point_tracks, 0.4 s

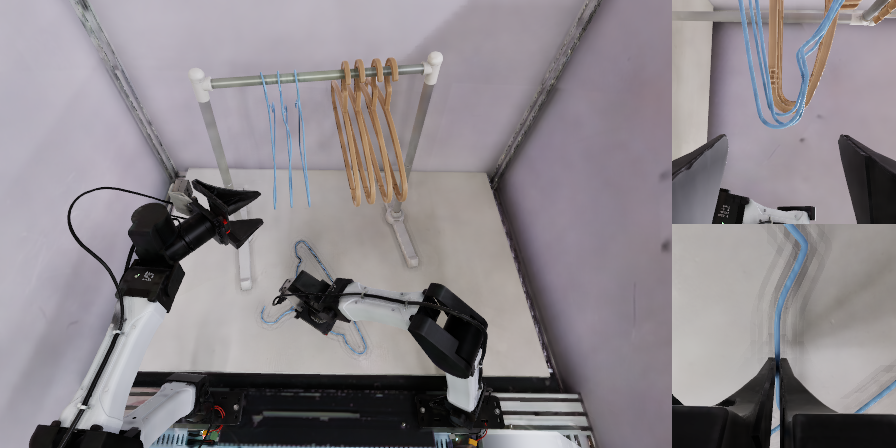R -40 269 943, -31 39 87, 47 -72 50, 3. L -167 -31 716, 64 -57 51, 9 -61 -79, 81. Camera 958, 1 -57 -82
0: (334.7, 317.5, 0.839)
1: (318.7, 328.6, 0.938)
2: (322.9, 321.2, 0.949)
10: (204.4, 244.4, 0.655)
11: (251.2, 191.8, 0.676)
12: (255.9, 224.0, 0.756)

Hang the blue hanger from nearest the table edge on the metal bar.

0: (349.4, 307.1, 0.790)
1: (330.0, 324.0, 0.882)
2: (331.4, 316.2, 0.893)
10: (190.8, 263.6, 0.669)
11: (251.4, 229.4, 0.689)
12: (245.4, 247.0, 0.769)
